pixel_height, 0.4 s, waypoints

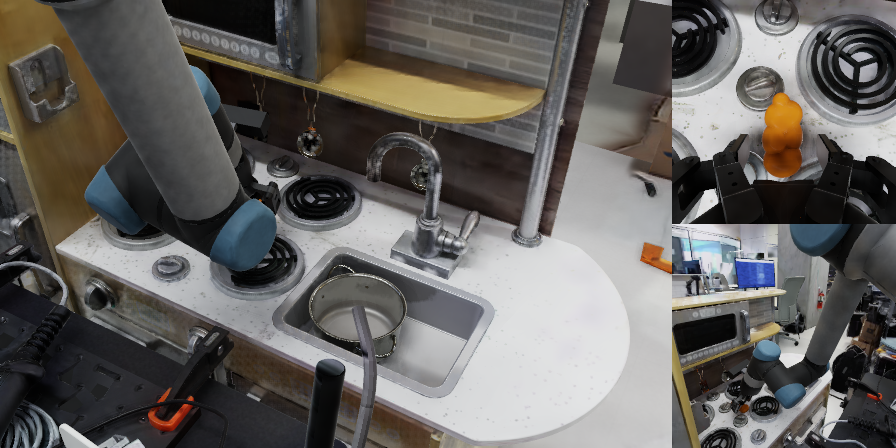R -135 668 849, 14 90 41, 94 0 -34, 60. Camera 701, 0 63 77, 100 0 0

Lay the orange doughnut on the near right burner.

R248213023500500500499
